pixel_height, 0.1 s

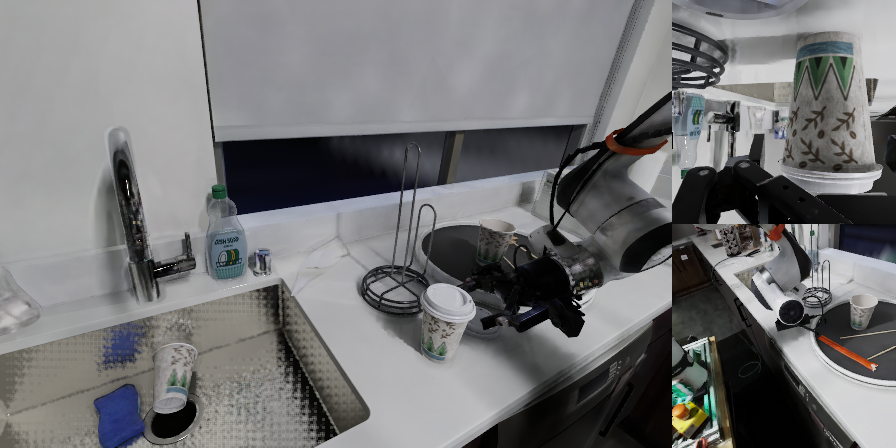R 254 370 475, -92 39 -11, 13 1 -99, 84. Camera 462, 2 41 91, 100 -4 0

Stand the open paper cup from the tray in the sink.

R489291135498500501500
